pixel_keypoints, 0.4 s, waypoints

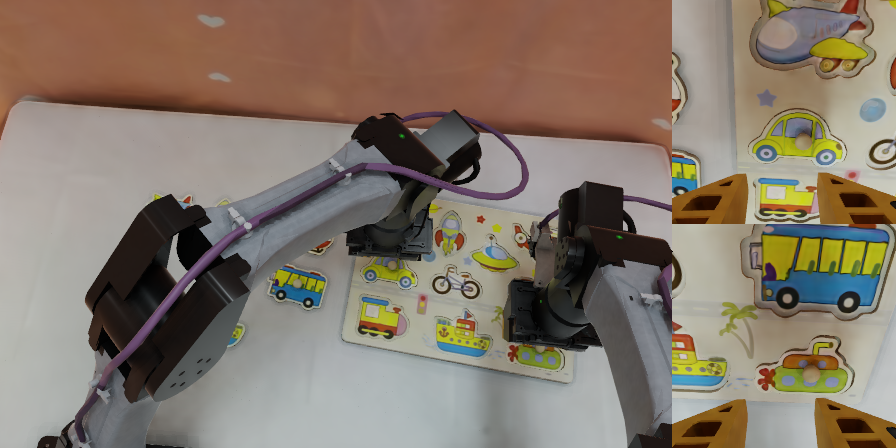R 241 130 758, 0 40 92, 99 11 -4, 30. L 61 29 790, 2 35 94, 100 7 -5, 31. Camera 813, 0 -37 -93

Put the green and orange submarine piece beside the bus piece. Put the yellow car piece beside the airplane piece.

R743643523686673520730679521 L569499540579553534538549532
